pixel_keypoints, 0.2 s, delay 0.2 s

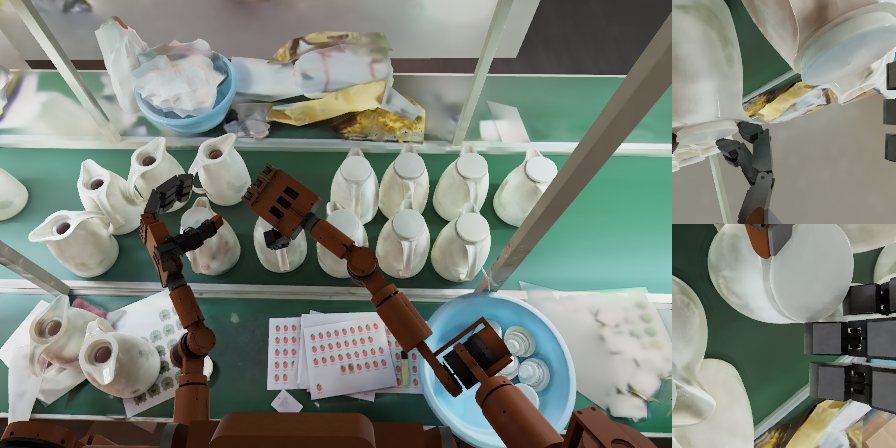R -147 -7 1201, 21 37 91, -2 93 -37, 44, tips -129 -48 136, -172 -124 126, -113 -124 127, -91 -150 114. L -313 -21 1132, 89 -27 37, -45 -31 84, 115, tips -131 43 141, -208 171 112, -182 201 110, -153 225 99. Camera 1271, -2 -47 -88

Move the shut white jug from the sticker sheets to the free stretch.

R428469498446469504443527490t498507504i480484504m443454496r447453497 L323507497367476495379499501t500500500i500500500m500500500r500500500
